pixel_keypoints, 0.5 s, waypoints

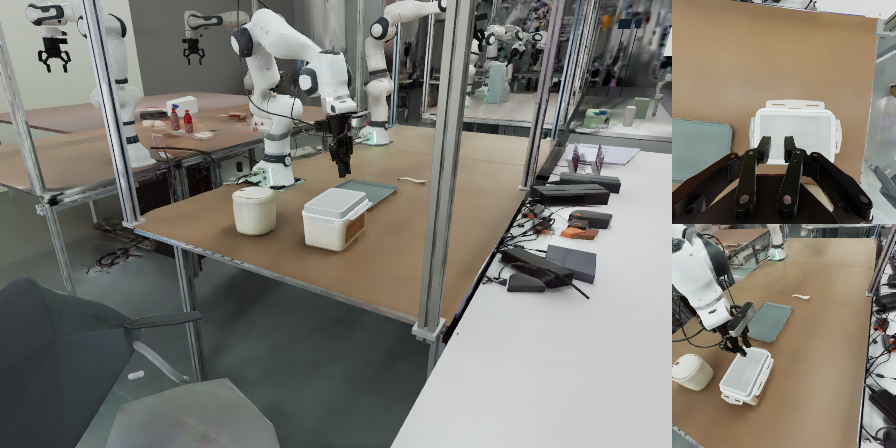R 28 -169 1394, 13 94 33, -40 35 -85, 20. Camera 601, 0 -92 -39

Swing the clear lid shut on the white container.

R502345489512398503502407477
